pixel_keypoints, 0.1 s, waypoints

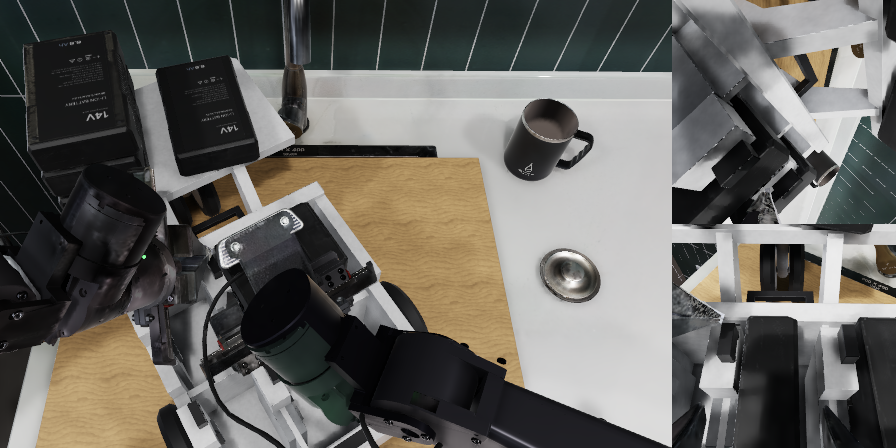R -73 62 566, -46 -29 84, 84 -44 32, 59. L -135 30 569, 29 -10 95, -7 -99 -9, 0. Camera 753, 4 -51 -86

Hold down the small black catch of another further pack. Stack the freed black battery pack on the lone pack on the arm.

R480680505397625509462572504 L288578498365530499366559499
